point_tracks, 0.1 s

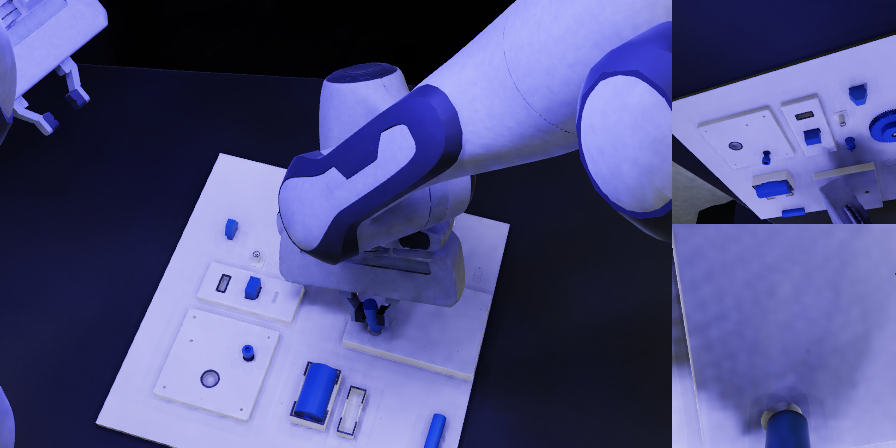R 40 99 1007, 6 86 51, 94 13 -31, 16. L -279 -116 925, 56 74 36, 60 -67 43, 28. Camera 958, 0 -54 -84
0: (367.8, 220.1, 0.946)
1: (356.7, 310.8, 1.013)
2: (387.4, 315.9, 1.002)
10: (-22.2, 11.8, 0.881)
11: (78.5, 95.0, 0.935)
12: (43.8, 124.2, 0.915)

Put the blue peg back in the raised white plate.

0: (367.0, 222.9, 0.952)
1: (362.5, 314.0, 1.016)
2: (379.6, 316.9, 1.010)
10: (-22.2, 11.8, 0.881)
11: (79.2, 94.4, 0.936)
12: (43.2, 124.8, 0.914)
